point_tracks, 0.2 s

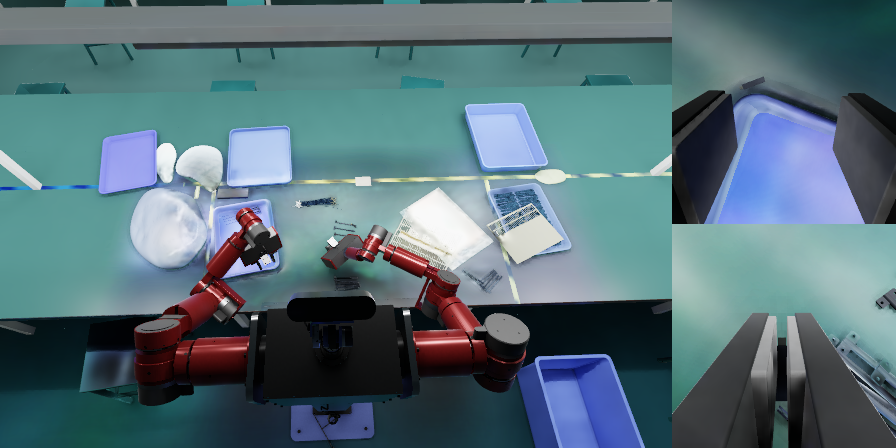R -23 98 1461, -46 -4 89, 72 -61 34, 4. L -261 141 1356, 8 60 80, -85 46 -26, 45. Camera 1376, 1 -48 -88
0: (344.6, 251.6, 1.354)
1: (328.1, 250.4, 1.457)
2: (332.5, 246.6, 1.465)
10: (257.8, 243.9, 1.260)
11: (258.1, 266.0, 1.348)
12: (273.6, 257.6, 1.364)

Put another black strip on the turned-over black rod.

0: (353.2, 243.3, 1.373)
1: (336.0, 243.2, 1.474)
2: (339.9, 239.5, 1.482)
10: (266.5, 247.7, 1.287)
11: (268.3, 270.1, 1.372)
12: (281.4, 258.9, 1.395)
